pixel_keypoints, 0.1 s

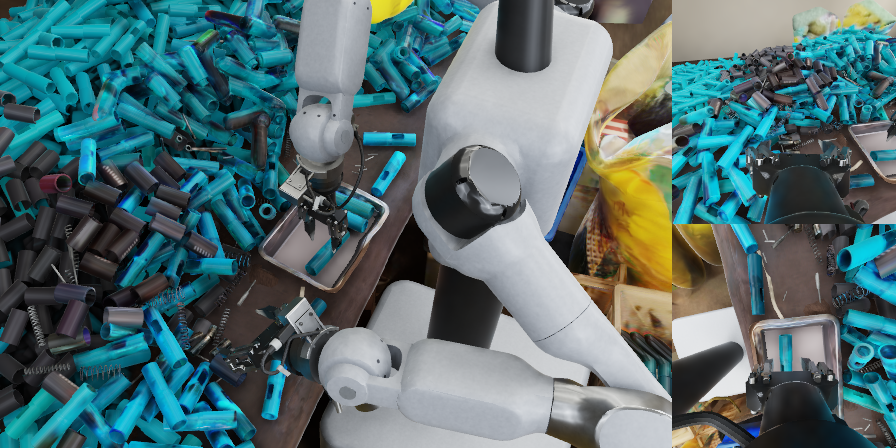R -24 36 1456, 1 62 78, -82 -44 36, 49. L -157 171 1223, -62 -6 78, 65 -60 47, 88. Camera 1217, 0 -63 -78

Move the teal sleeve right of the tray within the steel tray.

R486470502503543501472517503
